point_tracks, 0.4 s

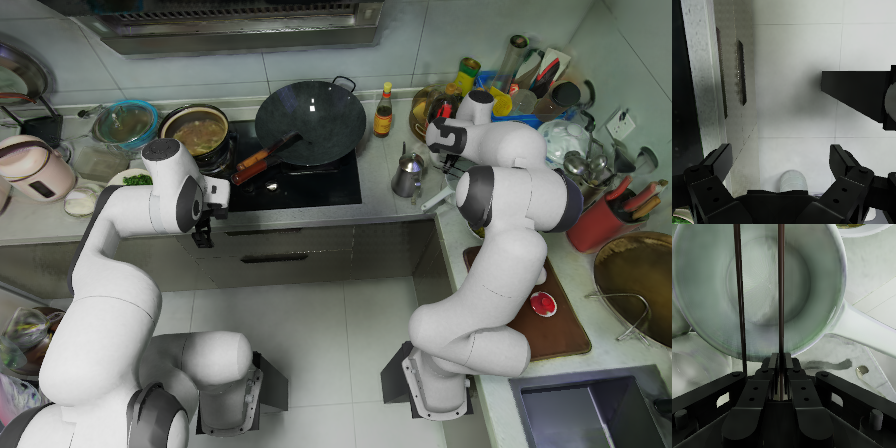R 391 -194 1294, -2 47 88, -51 75 -41, 6. L -329 15 975, -1 47 88, 5 88 -47, 85. Camera 1173, -1 -48 -88
0: (457.8, 146.2, 1.189)
1: (448.8, 166.2, 1.300)
2: (445.9, 171.2, 1.289)
10: (197.1, 206.1, 0.870)
11: (209.6, 247.6, 0.951)
12: (213.9, 212.4, 1.000)

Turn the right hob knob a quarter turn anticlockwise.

0: (458.0, 145.9, 1.187)
1: (449.6, 164.5, 1.301)
2: (445.3, 172.2, 1.285)
